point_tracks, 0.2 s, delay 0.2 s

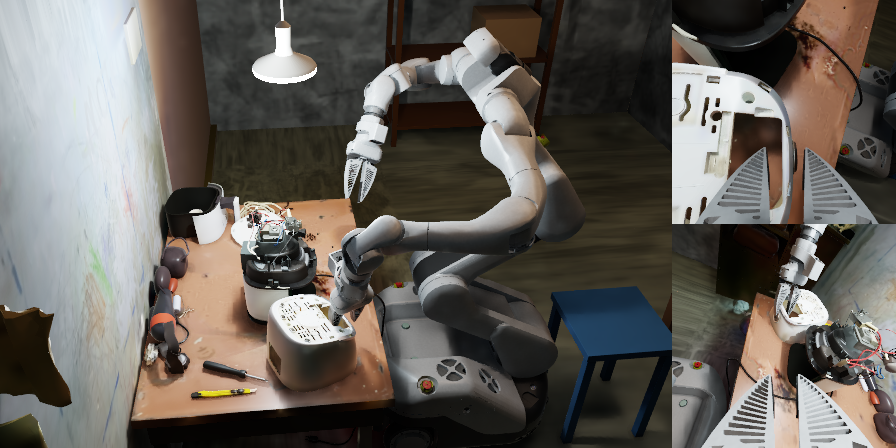R 53 -82 1925, -24 95 -20, -90 -29 -32, 30. L 20 249 1725, -11 58 81, 88 -32 34, 46. Camera 1269, 0 -83 -56
0: (364.0, 156.7, 1.949)
1: (362.3, 198.2, 1.933)
2: (346.7, 192.9, 1.917)
10: (349.5, 297.8, 1.628)
11: (355.1, 315.7, 1.736)
12: (332.5, 325.2, 1.714)

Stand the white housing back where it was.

0: (364.0, 156.7, 1.949)
1: (362.6, 198.3, 1.934)
2: (346.4, 192.8, 1.917)
10: (355.6, 293.7, 1.613)
11: (360.3, 313.0, 1.721)
12: (337.0, 322.6, 1.696)
